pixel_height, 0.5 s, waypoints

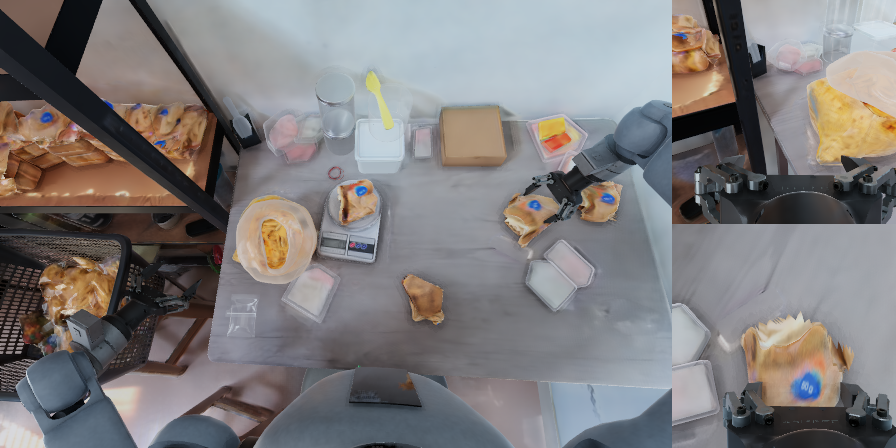R 418 845 315, -30 94 -14, -37 2 93, 77. L -435 746 160, 32 57 75, 90 4 -42, 103. Camera 873, -9 94 33, 100 10 0

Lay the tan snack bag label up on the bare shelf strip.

R523197116504503509459 L177276213514520525492
